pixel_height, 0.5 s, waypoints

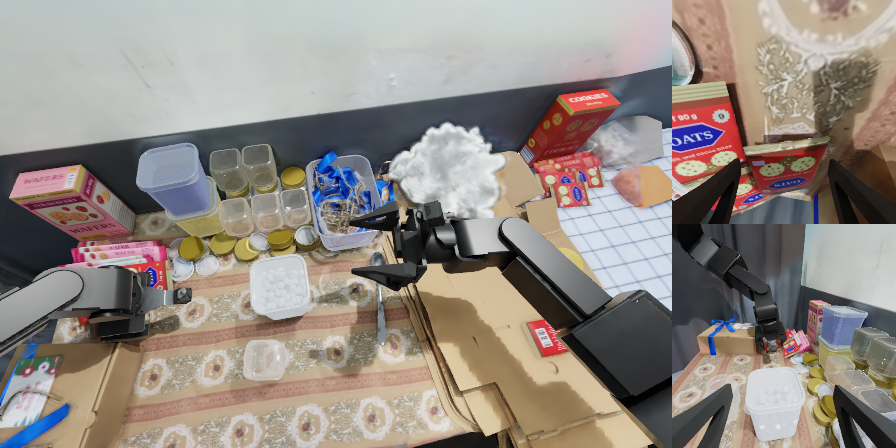R 33 412 201, -100 -1 -2, -2 -1 100, 78. L -394 593 148, -34 94 8, 18 15 -97, 67. Base. Camera 628, 0 86 50, 100 0 0

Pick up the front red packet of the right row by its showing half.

R358247215499499500502 L137311030500500500501 B500500500
